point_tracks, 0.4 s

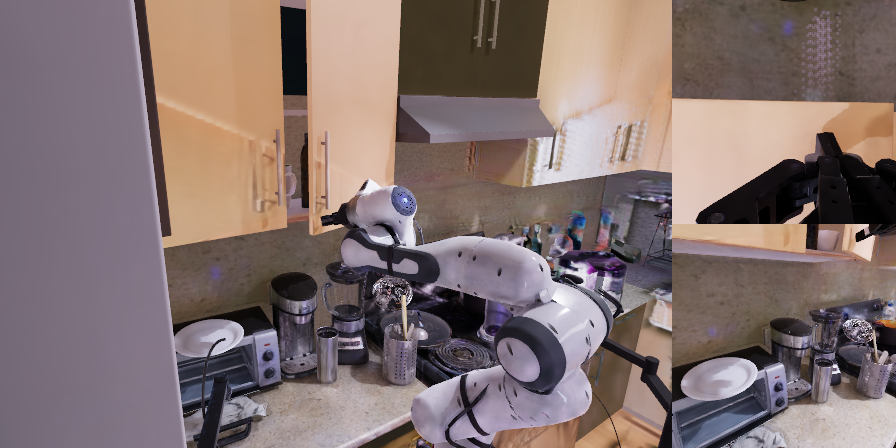R -24 -8 1168, -50 12 86, -84 17 -52, 0. Camera 926, 0 -96 -27
0: (349.7, 215.4, 1.065)
1: (330.8, 220.6, 1.173)
2: (325.0, 221.7, 1.163)

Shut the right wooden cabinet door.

0: (331.7, 206.7, 1.130)
1: (315.9, 212.6, 1.239)
2: (310.2, 213.3, 1.229)
